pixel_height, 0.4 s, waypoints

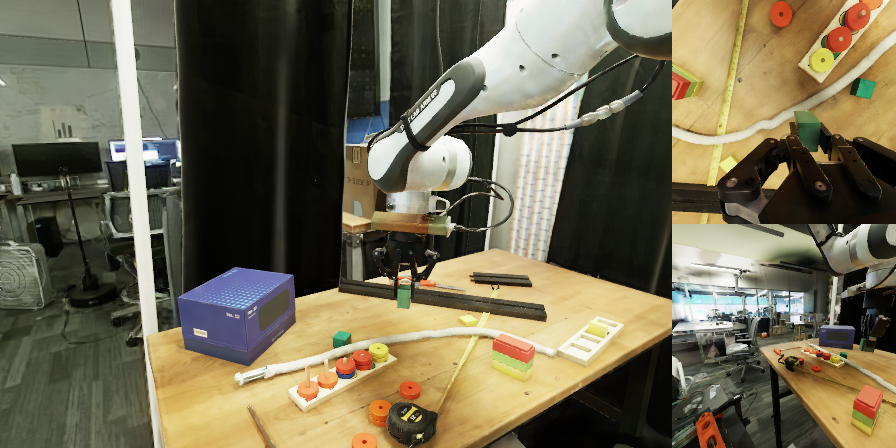R 135 332 745, -3 100 -8, -96 -1 27, 25. Camera 448, -1 24 97, 100 3 0

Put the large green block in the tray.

R494296116498536501475
